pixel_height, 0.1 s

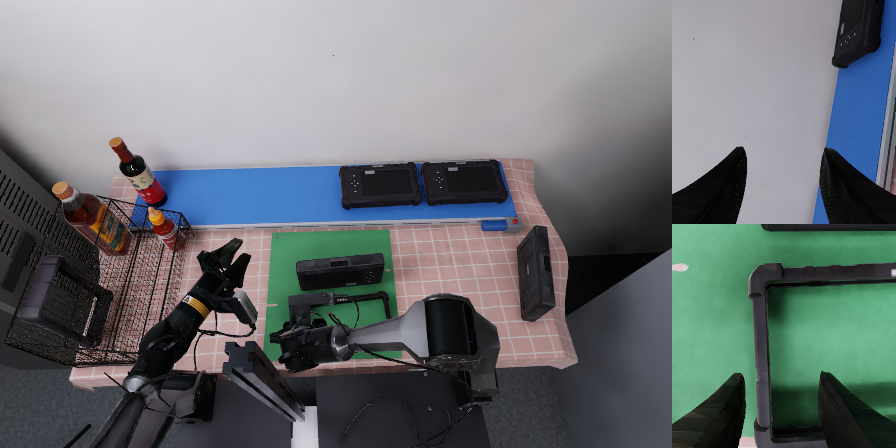R -85 886 254, -2 92 39, 100 -1 9, 39. L -214 726 371, 44 13 89, 18 96 -23, 40. Camera 965, -2 86 51, 100 2 0

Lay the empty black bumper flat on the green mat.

R299326083503496502501 L240252239500500500501
